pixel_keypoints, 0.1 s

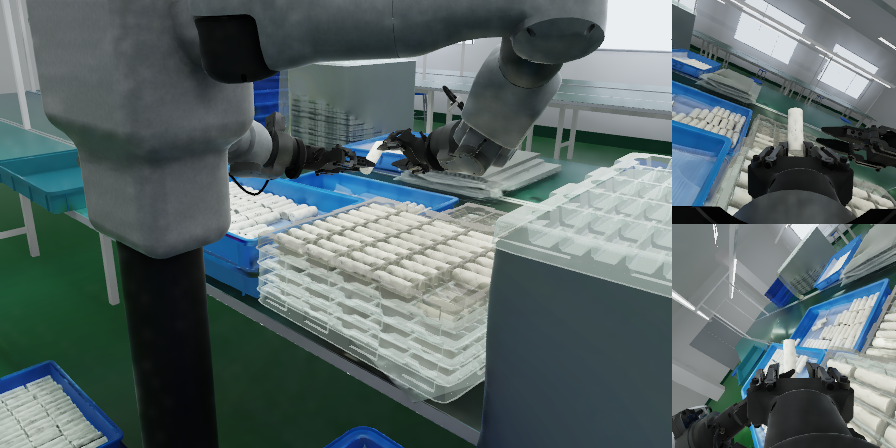R 107 -141 1216, -46 -3 89, 68 64 37, 47. L 67 -123 1249, 82 5 57, 57 -19 -80, 25. Camera 567, 0 -94 -33

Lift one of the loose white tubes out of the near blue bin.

R585391500542383501561413499 L486405496537412502529416490
